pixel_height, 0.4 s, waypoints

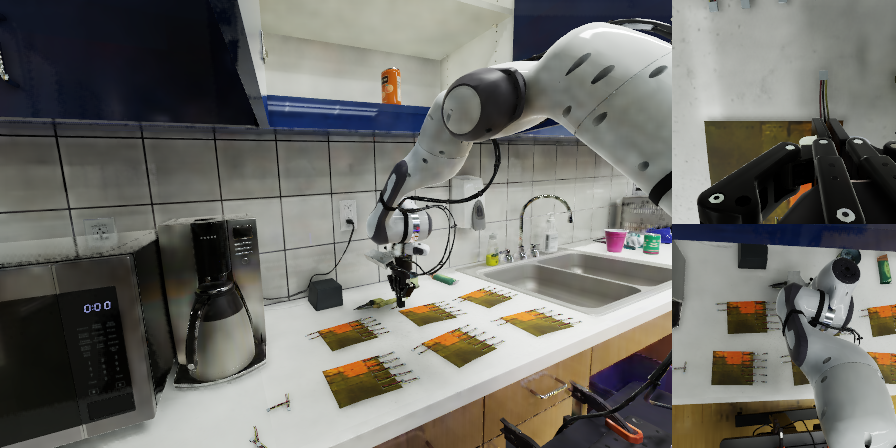R 193 386 848, -2 100 -1, -34 0 94, 6. Camera 424, -1 13 99, 100 5 0

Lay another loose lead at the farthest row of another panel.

R400307019501504497494
